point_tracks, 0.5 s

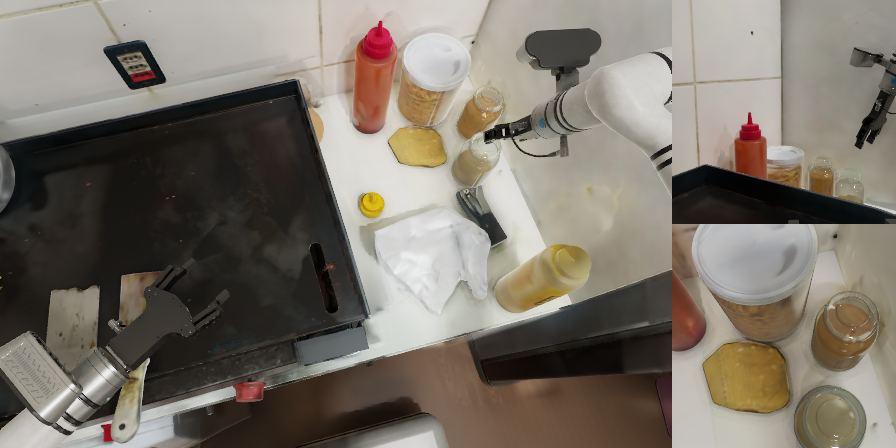R 301 -154 776, -5 -2 100, 100 -8 5, 57. L -180 80 603, 65 -64 41, 75 62 -23, 61. Camera 893, 0 -35 -94
0: (542.3, 122.5, 0.657)
1: (485.7, 138.4, 0.775)
2: (528.4, 135.2, 0.778)
10: (130.2, 348.9, 0.554)
11: (224.8, 302.4, 0.594)
12: (184.2, 263.7, 0.612)

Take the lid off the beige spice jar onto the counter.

0: (523.6, 139.9, 0.726)
1: (475.0, 141.0, 0.842)
2: (512.6, 138.0, 0.845)
10: (130.3, 348.9, 0.554)
11: (224.8, 302.5, 0.594)
12: (184.1, 263.6, 0.612)
